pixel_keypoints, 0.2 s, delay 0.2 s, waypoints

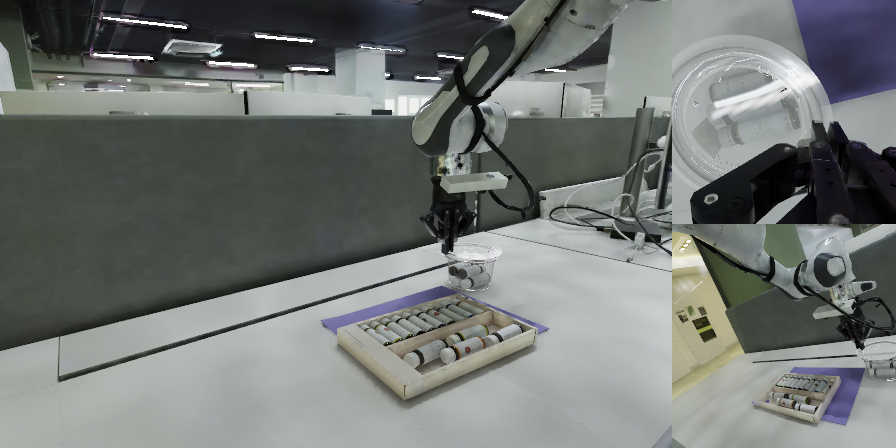R 256 56 897, 5 97 22, -97 10 -24, 3. Camera 354, -2 -97 -22

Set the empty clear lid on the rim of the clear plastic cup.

R613459500620534503603538498
